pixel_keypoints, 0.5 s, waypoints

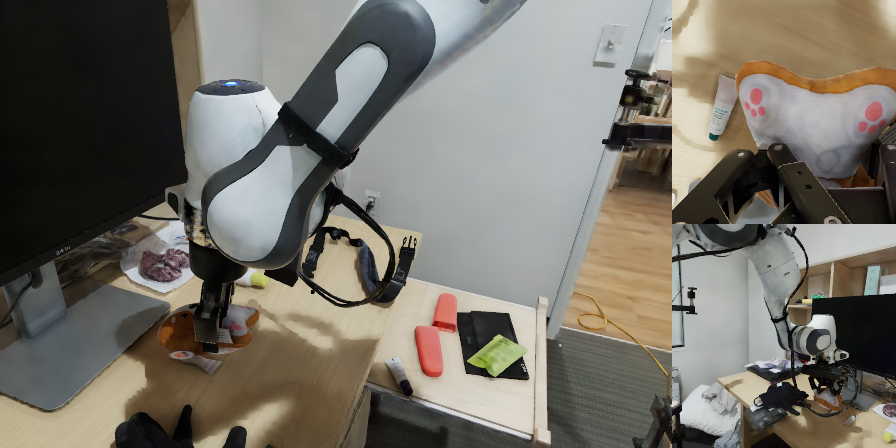R -168 150 646, -17 84 51, -2 52 -86, 49. Camera 519, 5 -88 -46

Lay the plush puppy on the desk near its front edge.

R474604507473688487462708545
